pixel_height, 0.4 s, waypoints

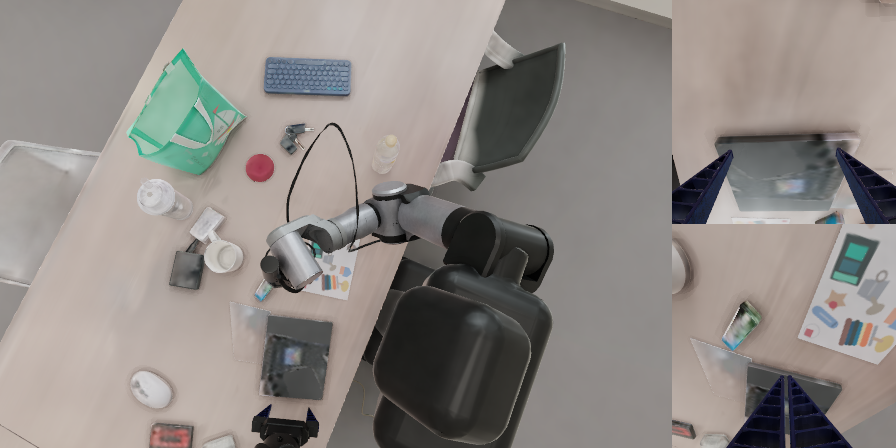R -114 1064 -15, -13 98 -14, 98 15 11, 6. L -125 1136 -360, 1 98 21, -100 0 8, 103. Camera 1186, 0 99 13, 100 0 0

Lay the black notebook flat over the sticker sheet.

R293309094487501496499 L289410050500500500501
